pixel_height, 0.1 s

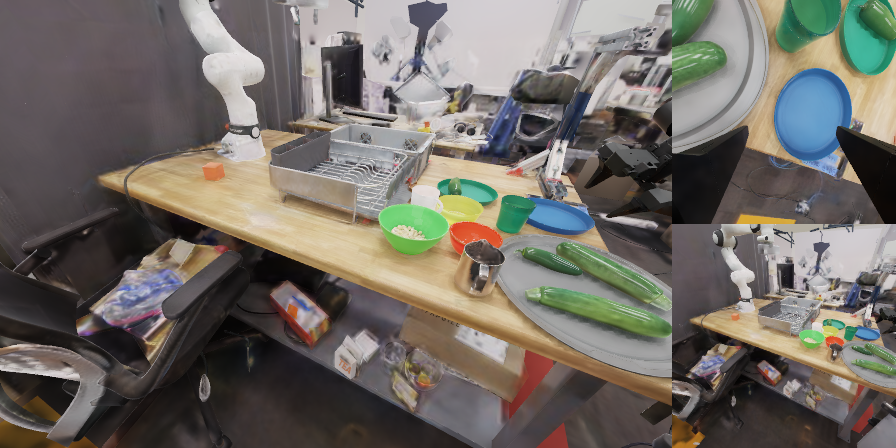R 616 273 543, -25 90 35, 2 -36 93, 86. Camera 390, 1 54 84, 100 -1 0

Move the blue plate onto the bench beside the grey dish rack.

R602208092501489498500
